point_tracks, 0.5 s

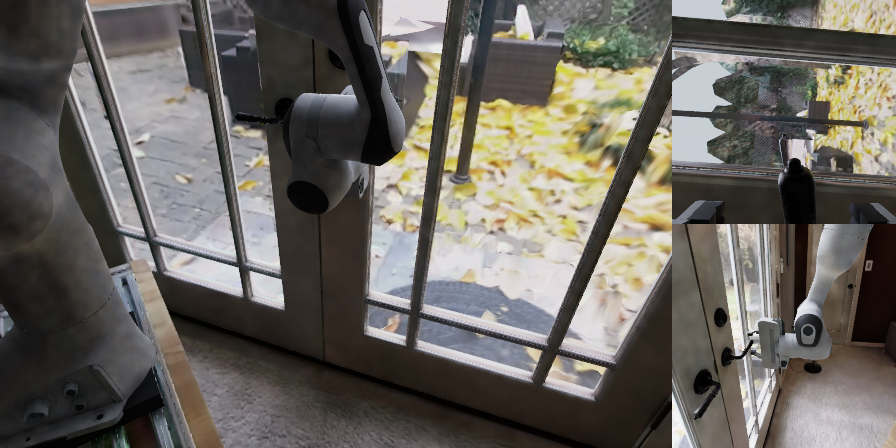R 59 -191 897, 37 -54 76, 6 82 56, 69. Camera 560, -1 -81 -59
0: (344.6, 154.0, 0.806)
1: (365.0, 107.1, 0.872)
2: (366.1, 149.0, 0.922)

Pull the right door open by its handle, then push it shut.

0: (346.9, 155.6, 0.821)
1: (364.5, 108.8, 0.887)
2: (369.9, 150.5, 0.935)
